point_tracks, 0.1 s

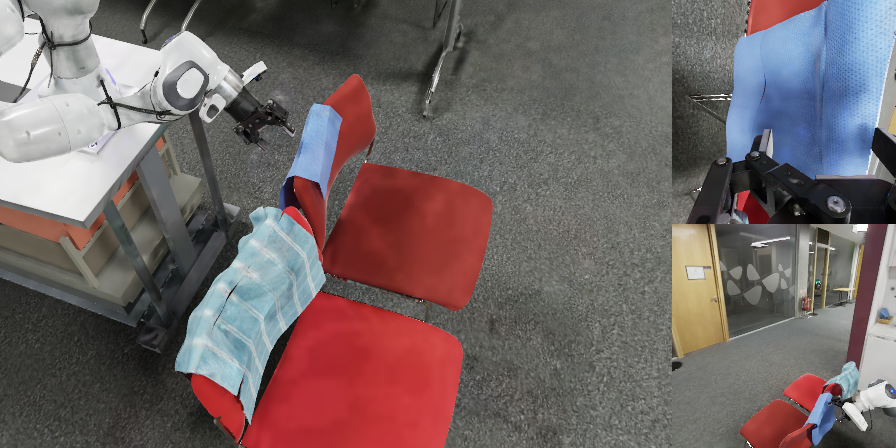R -134 -202 1341, 66 58 49, 73 -32 -61, 88. Camera 1705, 0 -60 -80
0: (246.3, 109.6, 1.283)
1: (267.8, 151.2, 1.374)
2: (296.8, 133.3, 1.308)

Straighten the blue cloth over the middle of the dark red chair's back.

0: (250.8, 114.5, 1.290)
1: (271.1, 155.5, 1.382)
2: (300.6, 138.5, 1.317)
